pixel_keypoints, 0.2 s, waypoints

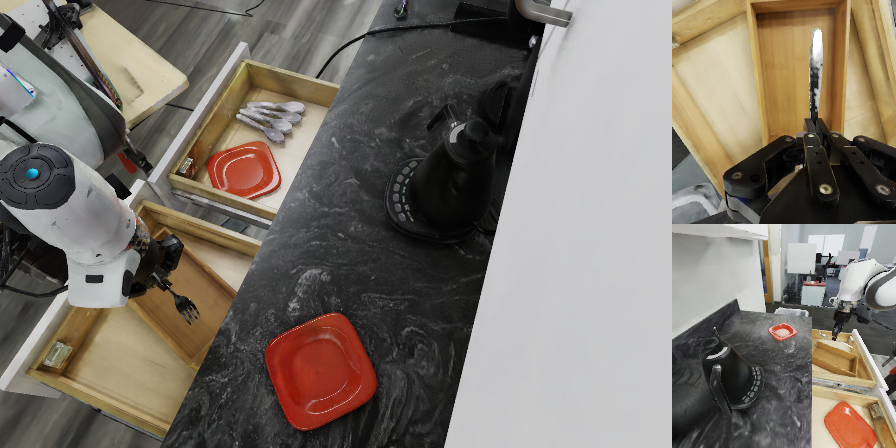R -289 96 717, -1 42 91, 71 -64 30, 7. Camera 714, -1 -45 -90

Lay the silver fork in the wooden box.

R294537543320583536328571533
